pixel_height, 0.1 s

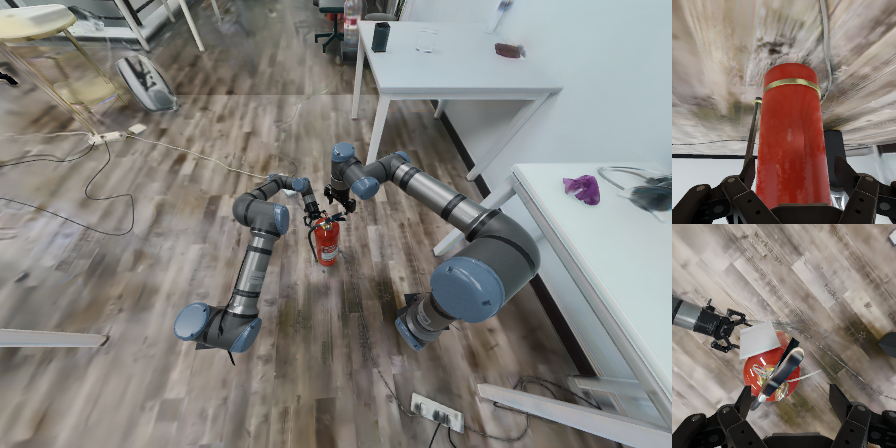R 37 744 528, 0 100 0, 79 0 -62, 88. L -66 1094 619, 34 50 -80, 92 1 39, 88. Camera 1287, 3 86 52, 100 -3 0

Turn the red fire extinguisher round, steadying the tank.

R339209543500500500500 L320231194
